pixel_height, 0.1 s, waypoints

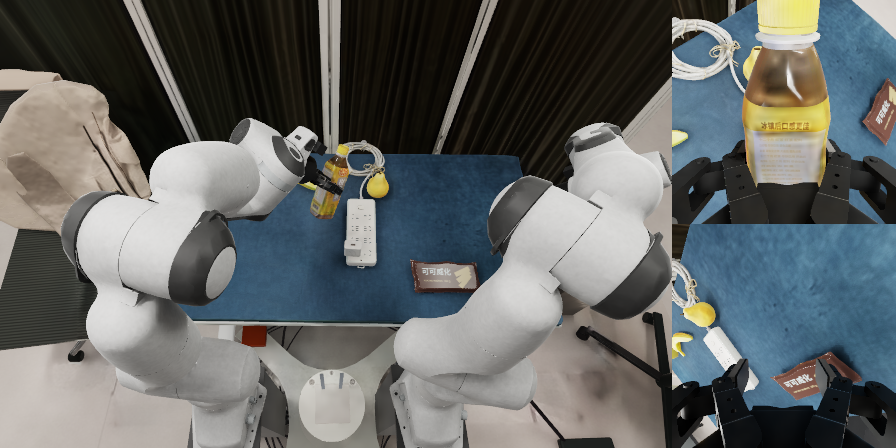R 483 913 562, -56 81 17, 60 53 -60, 60. L -7 909 648, 59 80 15, 60 -30 -74, 53. Camera 1118, 1 87 50, 100 -1 0

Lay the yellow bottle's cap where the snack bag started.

R516213215497503491501 L346183215509506492460
